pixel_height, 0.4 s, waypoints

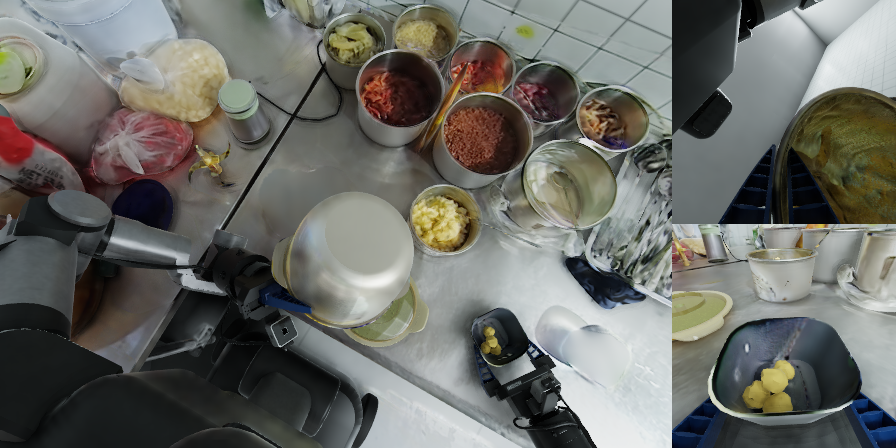R 345 824 -70, -37 35 86, 92 0 39, 89. L -39 532 6, 67 -66 -32, 73 52 45, 10. Camera 839, 0 97 23, 100 0 0

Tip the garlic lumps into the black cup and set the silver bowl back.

R496342014499500500459 L310302306500500500490
